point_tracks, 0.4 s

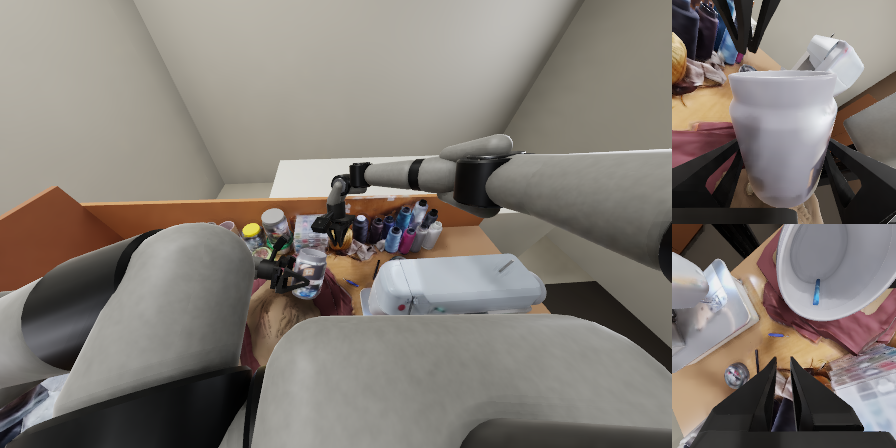R 7 62 609, 6 95 31, -87 -11 47, 16. L -88 155 560, 97 19 11, 9 12 -99, 86. Base. Camera 653, 0 -70 -72
0: (336.1, 207.0, 0.571)
1: (343.1, 244.0, 0.600)
2: (333.3, 242.3, 0.617)
10: (265.6, 269.1, 0.547)
11: (305.2, 283.7, 0.508)
12: (307.6, 269.4, 0.613)
base: (0.000, 0.000, 0.000)

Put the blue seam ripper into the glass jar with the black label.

0: (339.4, 211.6, 0.581)
1: (349.1, 245.9, 0.619)
2: (338.0, 246.0, 0.629)
10: (265.6, 269.1, 0.547)
11: (305.7, 280.5, 0.528)
12: (307.2, 271.7, 0.593)
